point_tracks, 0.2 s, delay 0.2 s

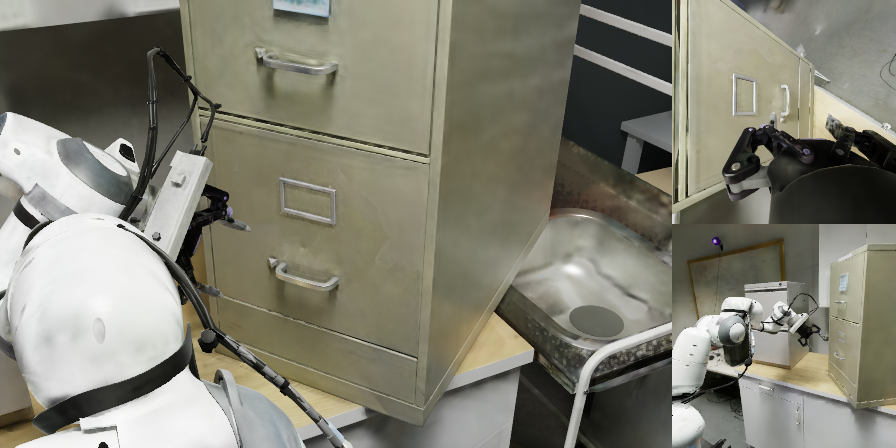R -136 51 1023, 61 38 70, -33 92 -21, 80. Camera 838, 0 -87 -49
0: (163.2, 228.6, 0.939)
1: (246.1, 227.9, 1.033)
2: (218.7, 298.4, 1.012)

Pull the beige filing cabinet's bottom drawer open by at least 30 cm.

0: (165.2, 221.9, 0.943)
1: (247.4, 219.4, 1.038)
2: (222.0, 290.1, 1.018)
